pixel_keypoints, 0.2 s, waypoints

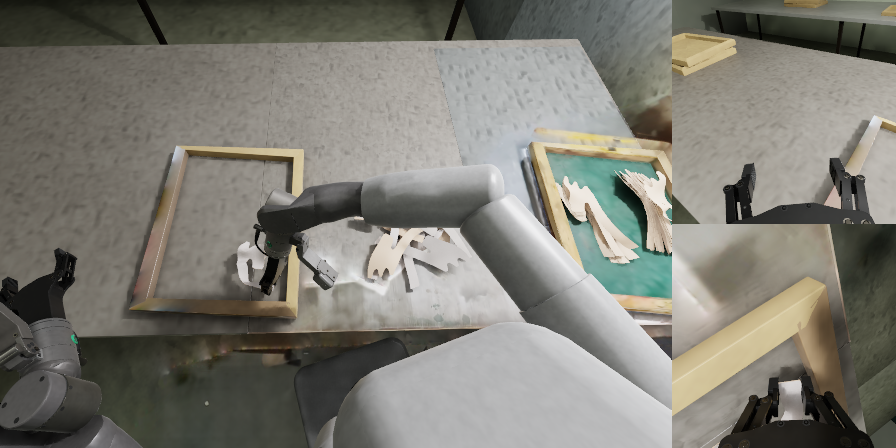R -159 153 759, -27 71 65, -31 58 -75, 21. L -493 74 515, -62 -56 55, 77 -57 28, 72. Camera 791, 0 -45 -89

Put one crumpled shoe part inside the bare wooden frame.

R443549514442583521430610502 L210646500231542500173593500
